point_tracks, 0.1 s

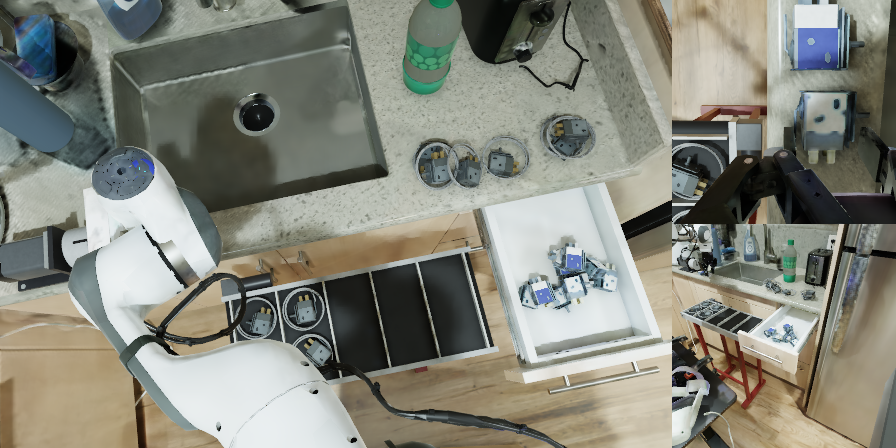R -285 29 866, -13 26 96, -21 -95 23, 51. Camera 850, -6 -26 -97
0: (165.3, 222.8, 0.751)
1: (181.9, 259.1, 0.858)
2: (176.9, 221.6, 0.874)

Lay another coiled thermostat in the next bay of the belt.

0: (164.7, 222.1, 0.743)
1: (181.5, 259.1, 0.849)
2: (176.4, 221.1, 0.866)
